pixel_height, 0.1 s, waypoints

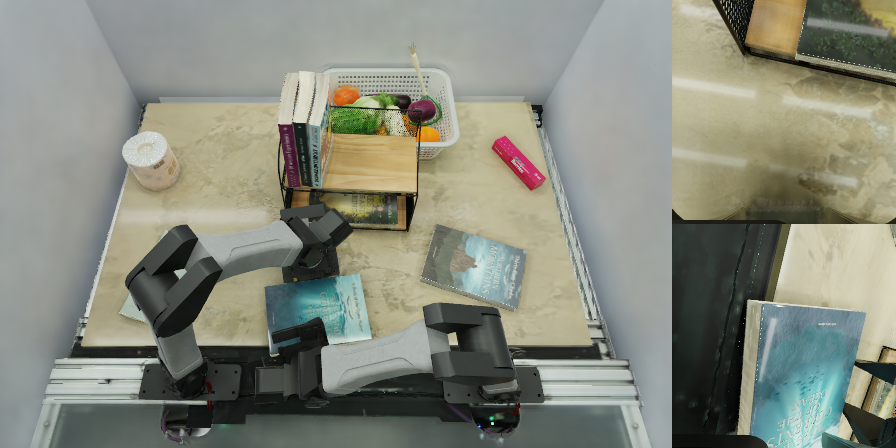R -30 916 241, -18 79 59, -22 -62 75, 74. L -56 940 387, -5 93 38, 99 -1 16, 70. Camera 959, 0 87 49, 100 0 0

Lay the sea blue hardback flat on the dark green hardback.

R321336035500501500501 L312276018500501500501
